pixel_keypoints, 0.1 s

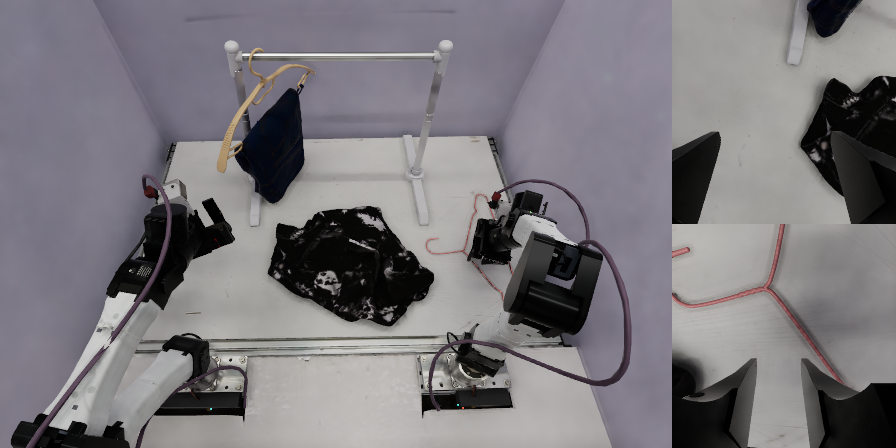R 380 93 972, -11 17 98, 97 22 7, 37. L -293 22 822, -8 -41 91, 94 -35 -8, 93. Camera 933, -1 -54 -84

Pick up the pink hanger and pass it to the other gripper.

R656526504627530509648551494 L357553500
